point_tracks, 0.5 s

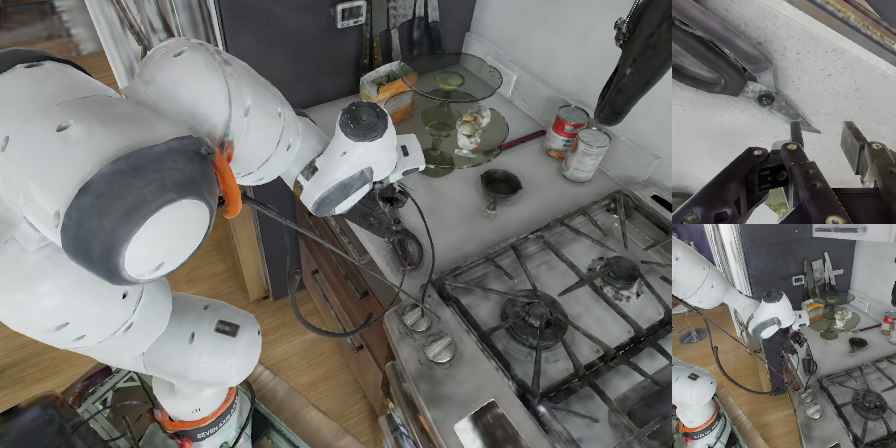R 90 -52 962, 15 27 95, -84 -47 26, 32. Camera 779, 0 -66 -75
0: (375.1, 178.6, 0.848)
1: (389.7, 205.0, 0.955)
2: (368.3, 193.7, 0.969)

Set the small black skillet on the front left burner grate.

0: (411.4, 196.0, 0.820)
1: (419.2, 212.8, 0.935)
2: (395.5, 202.6, 0.942)
